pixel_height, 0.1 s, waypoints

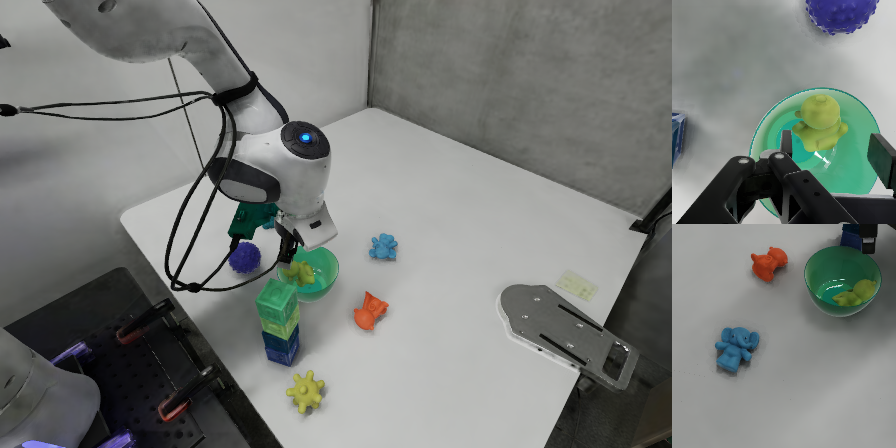R -100 546 501, -18 95 27, 18 -23 96, 59. Camera 706, 0 68 73, 100 -1 0

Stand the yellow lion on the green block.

R295255140502498500499
